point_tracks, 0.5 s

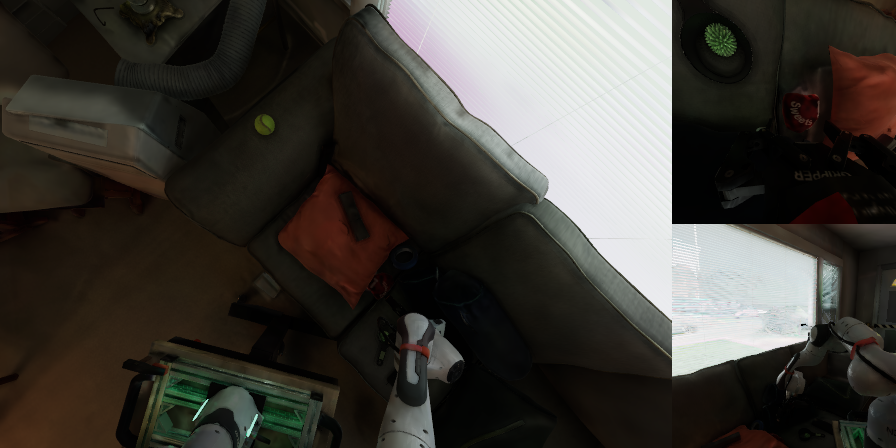R 216 299 1012, -30 -26 92, -63 -67 -39, 89. Camera 1133, 0 -7 -100
0: (410.0, 320.8, 0.902)
1: (400.0, 309.9, 1.033)
2: (384.6, 294.1, 0.990)

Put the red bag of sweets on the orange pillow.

0: (408.0, 315.6, 0.902)
1: (397.2, 304.8, 1.034)
2: (381.7, 289.8, 0.987)
